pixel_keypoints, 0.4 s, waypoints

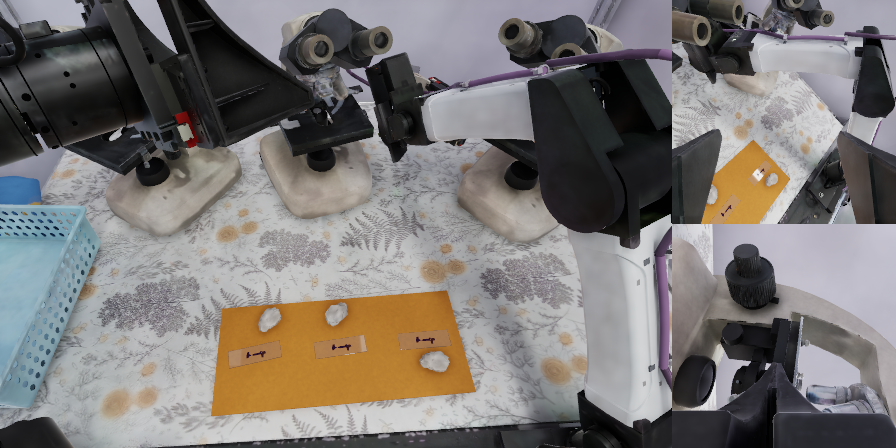R 258 -186 651, 81 -36 46, 10 -68 -72, 0. L -55 -100 298, 77 -45 46, 59 20 -78, 87. Camera 571, -1 -61 -79

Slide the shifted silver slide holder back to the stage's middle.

R603344488645324499650308498 L263388499466295492400309505
